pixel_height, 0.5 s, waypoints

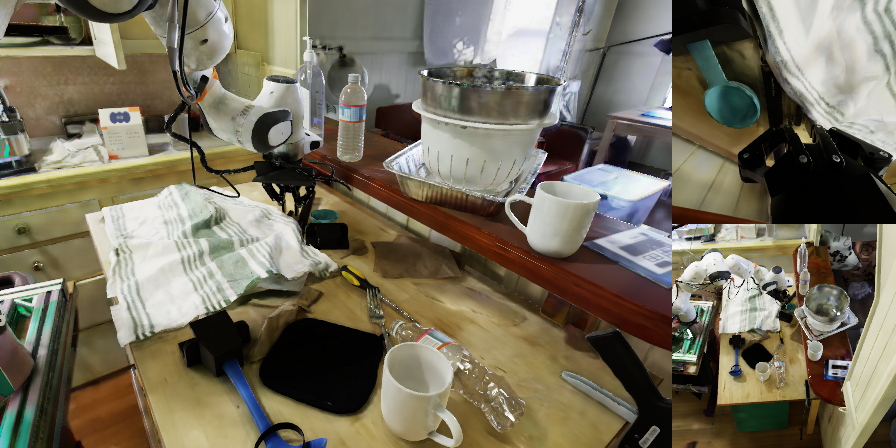R -102 447 937, 2 98 21, -99 -1 11, 29. Camera 467, 2 46 89, 100 -4 0

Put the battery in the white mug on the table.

R292209019505501499471
